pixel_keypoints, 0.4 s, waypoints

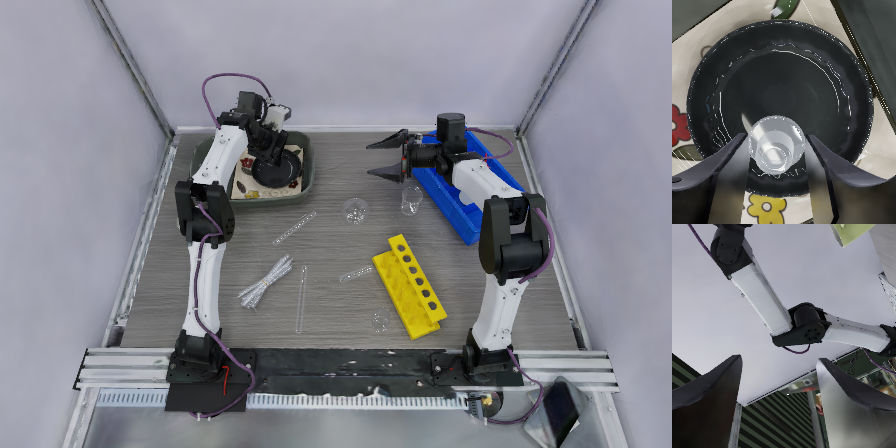R 87 -155 915, -96 -6 28, 7 90 43, 54. L -186 -192 1135, 30 3 95, 86 43 -28, 38. Camera 951, -2 -51 -86

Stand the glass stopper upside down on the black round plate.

R588404500536378498537427502 L419401529440416531435412521
